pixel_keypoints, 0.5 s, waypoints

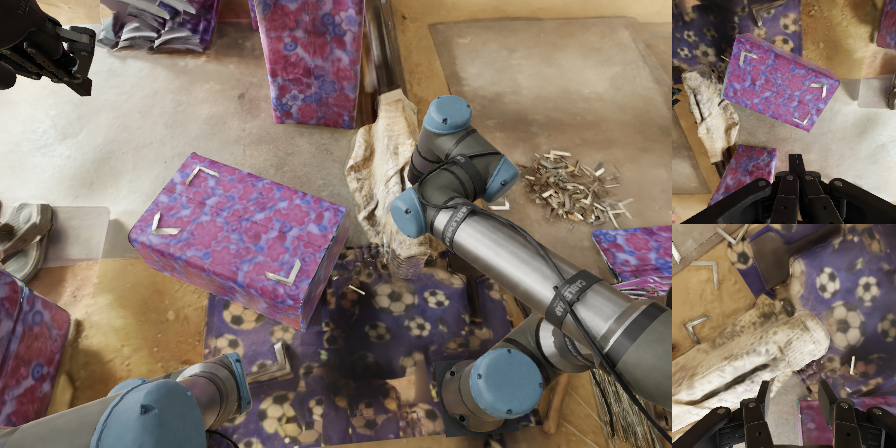R 189 -44 961, -1 49 87, -44 78 -44, 50. L -306 -168 482, 3 19 98, -100 4 3, 0. Camera 1069, -1 -49 -87

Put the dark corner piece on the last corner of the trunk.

R608428500601455501591491498 L161186500237292500257291500
